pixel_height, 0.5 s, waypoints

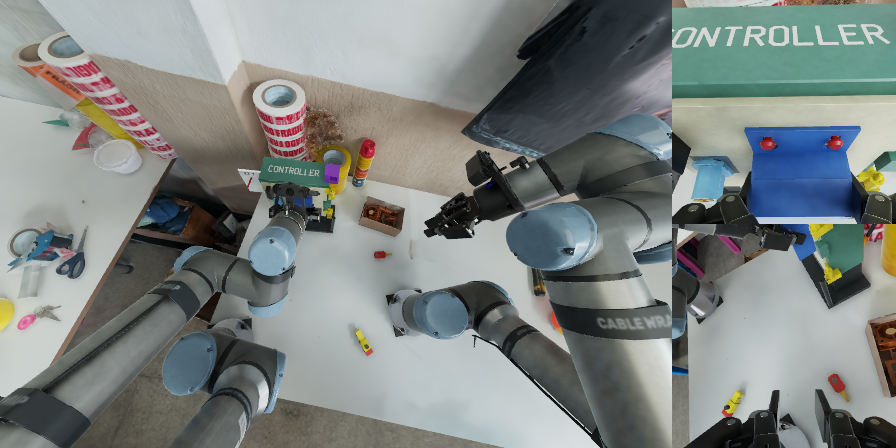R 263 435 177, -54 84 -11, 41 37 84, 33. L -69 569 292, 6 74 67, 100 -1 -8, 72. Camera 762, 7 92 38, 100 -7 0

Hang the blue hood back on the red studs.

R430228327500500500501 L301207191500500500466
